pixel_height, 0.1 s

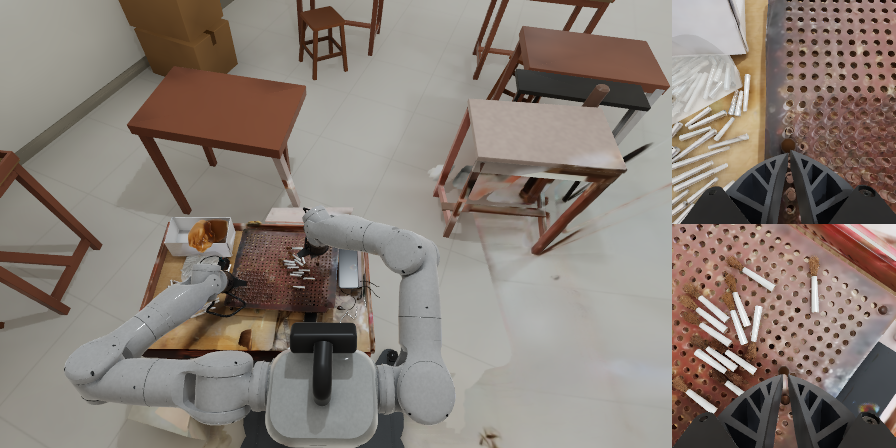R -43 1116 611, -8 98 16, 85 -1 52, 6. L -341 1168 528, 4 91 41, 100 -2 -6, 12. Camera 1255, 2 83 56, 100 -2 0

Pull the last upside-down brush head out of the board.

R317257134501500500494 L233282080500500500501
